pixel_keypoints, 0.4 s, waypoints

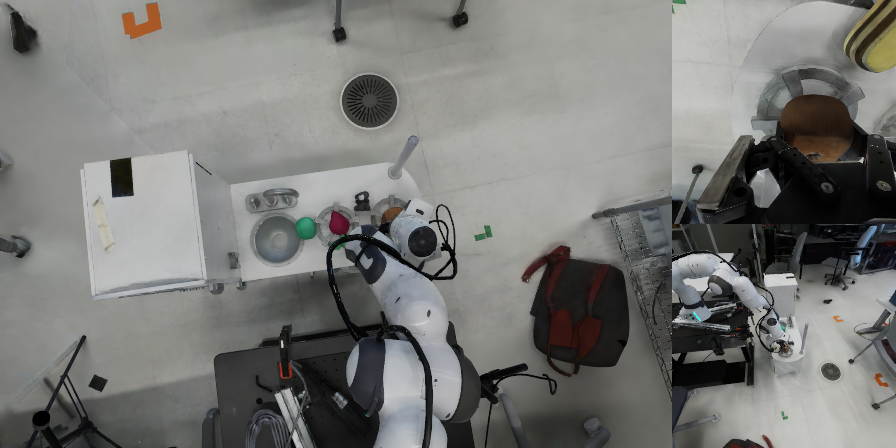R 173 -7 1393, -6 -13 99, -95 32 -2, 66. Camera 1439, -1 -10 -99

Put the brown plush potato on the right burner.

R566500502565488501551495502
